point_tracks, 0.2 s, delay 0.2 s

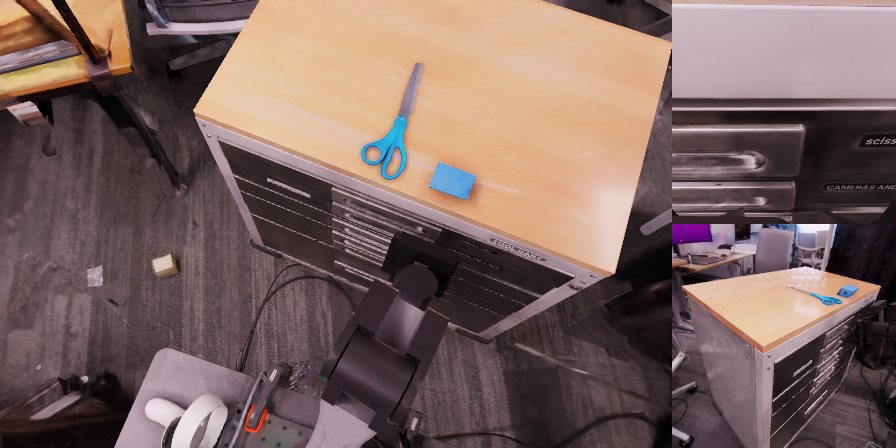R 157 56 967, 37 -66 65, 91 38 -14, 63. Camera 763, 0 -34 -94
0: (402.7, 304.4, 0.889)
1: (400.6, 245.8, 0.973)
2: (443.4, 263.4, 0.961)

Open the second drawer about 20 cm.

0: (403.5, 300.7, 0.898)
1: (400.0, 244.3, 0.985)
2: (442.5, 261.5, 0.974)
